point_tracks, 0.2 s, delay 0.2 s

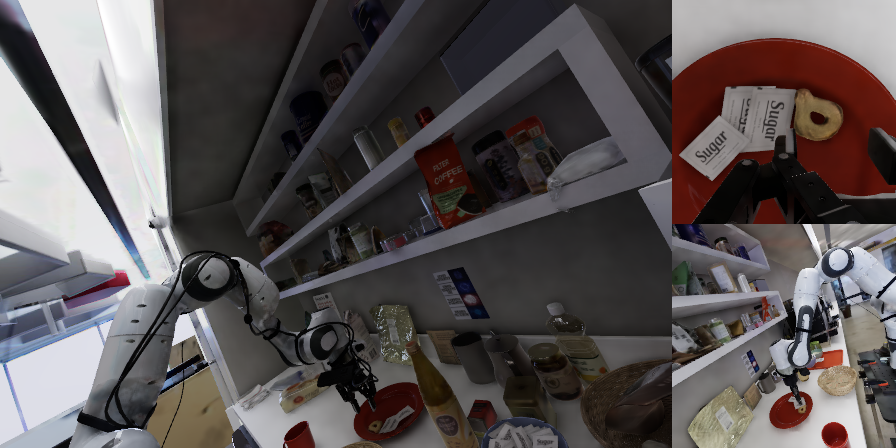R 96 592 879, 43 90 -9, -79 42 44, 56. Camera 557, -43 -90 10
0: (349.6, 372.7, 0.890)
1: (375.9, 406.6, 0.862)
2: (356.0, 409.6, 0.896)

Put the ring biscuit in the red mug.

0: (350.7, 373.0, 0.892)
1: (377.1, 407.0, 0.862)
2: (357.2, 410.1, 0.896)
